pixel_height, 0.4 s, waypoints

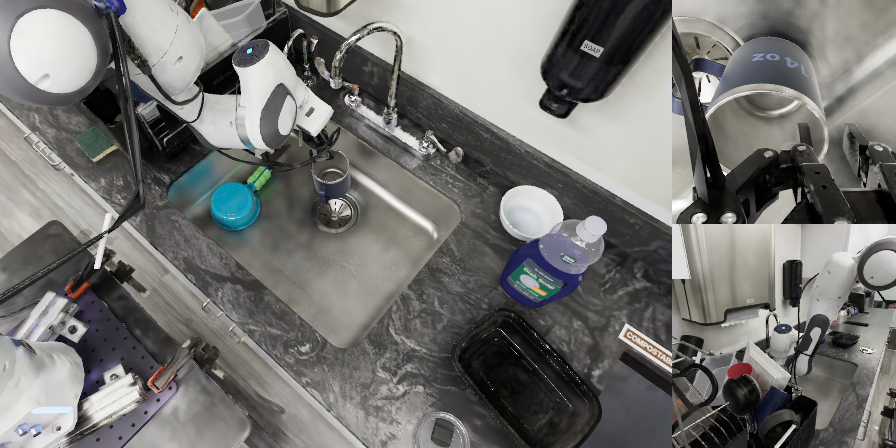R -20 824 630, 36 92 12, -9 -9 99, 30. Camera 781, 0 89 46, 100 0 0

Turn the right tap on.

R315154003503504503514
